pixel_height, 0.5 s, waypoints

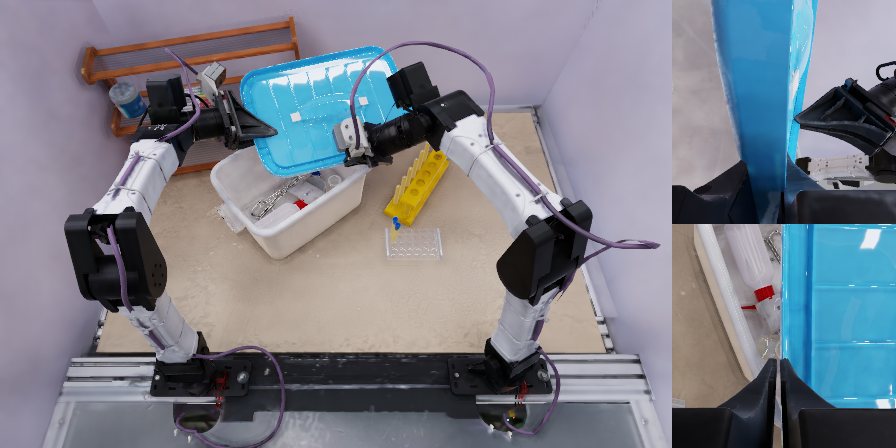R 8 633 506, -82 57 2, -28 -44 85, 2. L -147 610 568, 89 22 39, 33 -92 -22, 9. Camera 898, -2 87 50, 100 2 0

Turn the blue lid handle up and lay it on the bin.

R333114314572484523498 L245082394571483524491
